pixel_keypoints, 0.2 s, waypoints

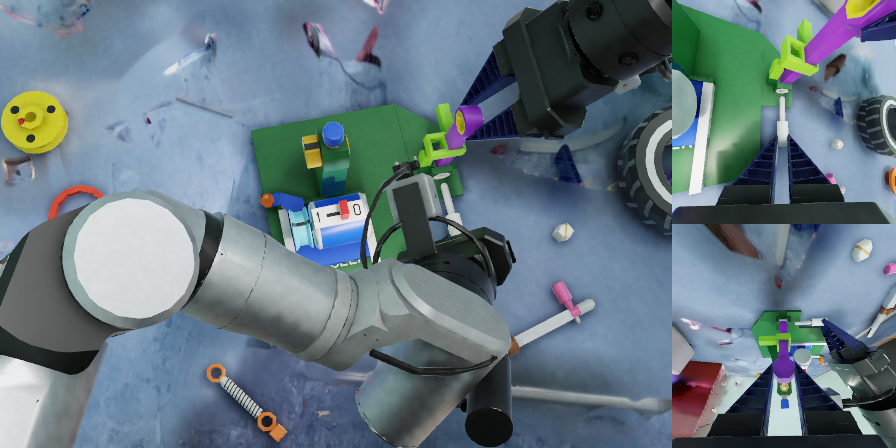R 136 -103 791, -50 33 80, 22 94 -26, 30. L 132 14 865, 19 -38 91, 91 -29 -31, 15. Camera 858, 3 -27 -96

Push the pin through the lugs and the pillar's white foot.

R722258500633333495638361505 L613589501631510502608521500
